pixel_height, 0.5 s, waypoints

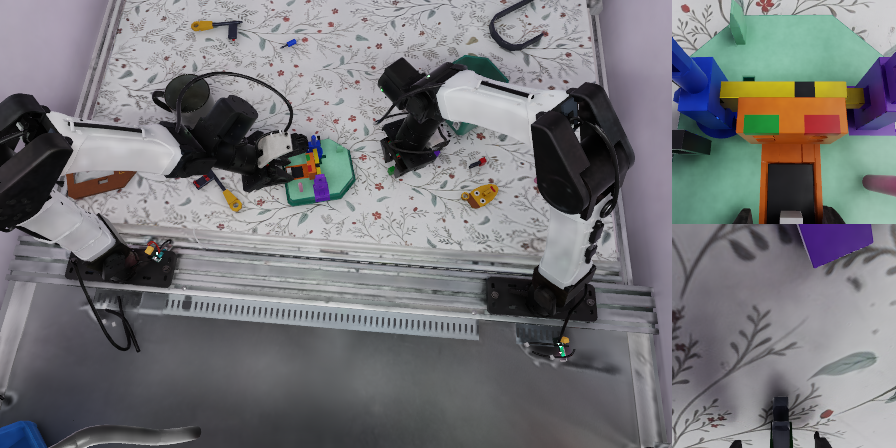R 124 829 392, -20 97 -11, 46 -1 -89, 34. L -96 818 377, 65 75 13, 18 1 -98, 33. Camera 854, 0 95 31, 100 -1 0

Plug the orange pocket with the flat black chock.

R396165031500500501501 L284169044500501499501
